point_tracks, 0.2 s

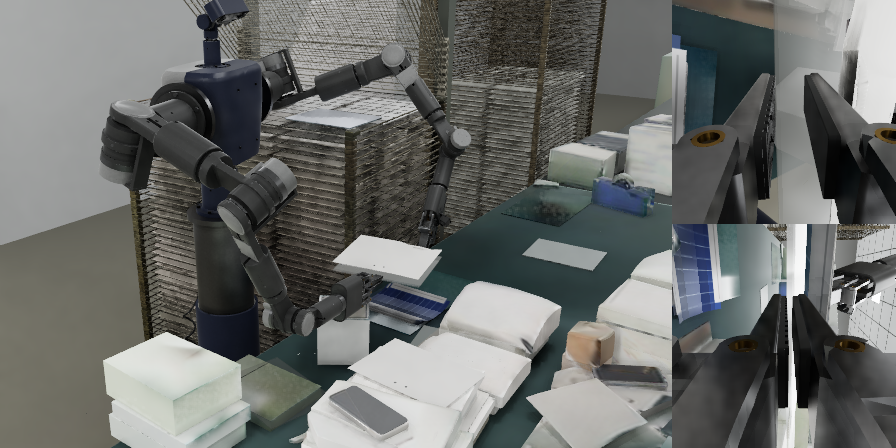R 101 141 1833, 50 -21 84, 5 -96 -27, 3. L 230 80 1966, -28 86 -42, -26 -49 -83, 15. Camera 951, 0 -94 -34
0: (353.4, 293.9, 1.732)
1: (376.2, 284.4, 1.836)
2: (376.8, 275.9, 1.830)
10: (431.9, 215.4, 2.017)
11: (420.6, 250.6, 1.952)
12: (422.8, 256.5, 1.980)

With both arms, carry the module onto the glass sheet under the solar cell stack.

0: (354.1, 292.6, 1.739)
1: (377.1, 282.3, 1.842)
2: (377.6, 274.8, 1.836)
10: (433.3, 214.8, 2.021)
11: (422.1, 251.0, 1.963)
12: (423.3, 254.5, 1.979)
